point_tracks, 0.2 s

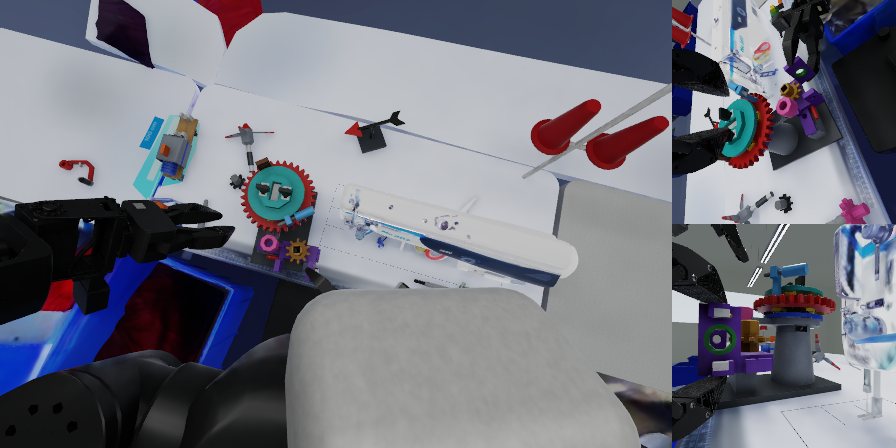R -65 107 763, -74 -66 13, 0 19 98, 77. L -204 -2 589, 53 -8 85, -71 -59 39, 36. Camera 863, 0 -20 -98
0: (346.1, 305.4, 0.748)
1: (306.2, 268.6, 0.716)
2: (309.8, 270.7, 0.811)
10: (157.6, 229.2, 0.488)
11: (214.5, 214.1, 0.600)
12: (232.4, 232.3, 0.579)

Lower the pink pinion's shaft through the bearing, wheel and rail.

0: (346.1, 305.5, 0.748)
1: (306.4, 268.9, 0.722)
2: (309.6, 270.7, 0.804)
10: (156.5, 227.2, 0.496)
11: (211.5, 211.7, 0.609)
12: (230.3, 229.2, 0.588)
